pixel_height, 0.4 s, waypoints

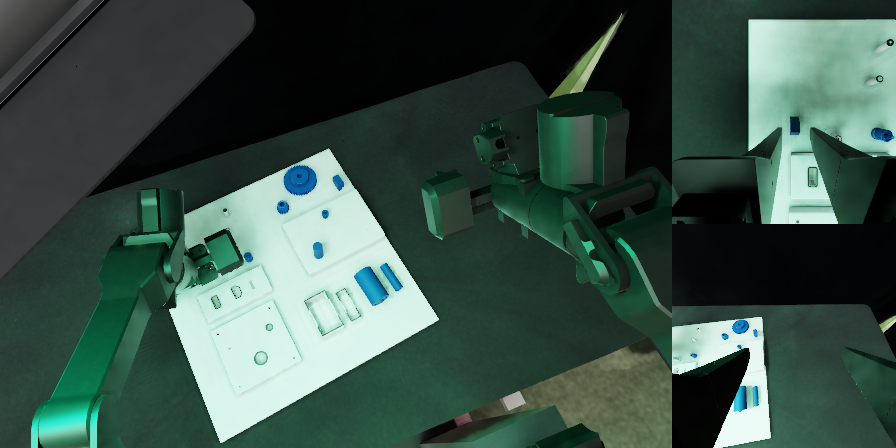R 155 471 299, -25 64 73, 94 -1 34, 86. L -258 710 250, -17 94 30, 88 0 47, 26. Camera 757, -2 90 43, 100 2 0

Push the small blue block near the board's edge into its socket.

R476167286500500500501 L189277033500500500495
